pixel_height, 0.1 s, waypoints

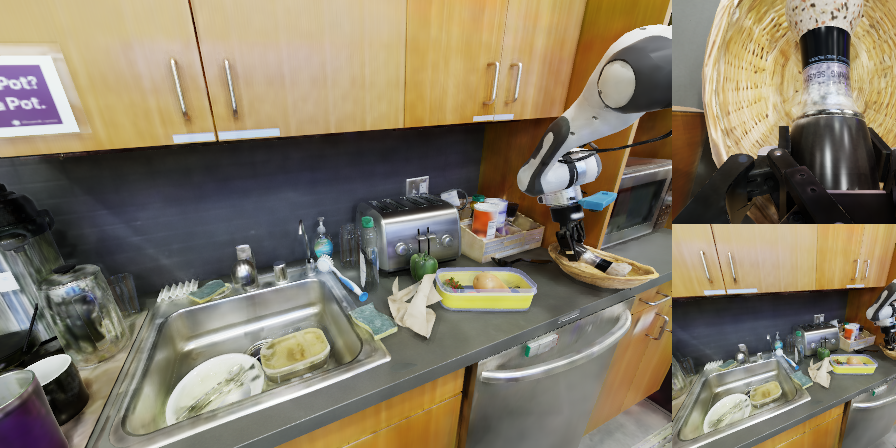R 715 423 746, 21 94 -28, -83 2 -56, 54. Camera 485, -2 34 94, 100 6 0

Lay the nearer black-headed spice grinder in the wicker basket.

R574256059502499504511
